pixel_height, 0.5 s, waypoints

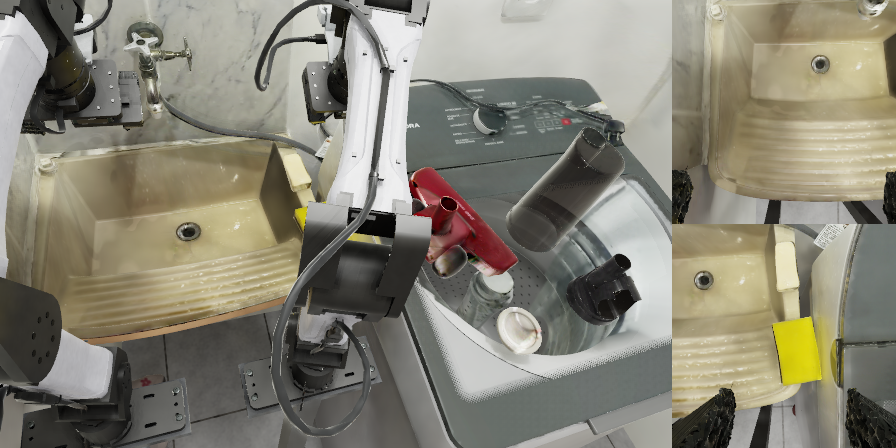R 58 420 541, -10 89 44, 97 -1 24, 57. L -251 413 461, -15 88 44, 96 2 28, 94. Camera 921, 11 77 63, 99 -14 0

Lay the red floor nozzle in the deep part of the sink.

R374140508521508504499 L047119528514507502500
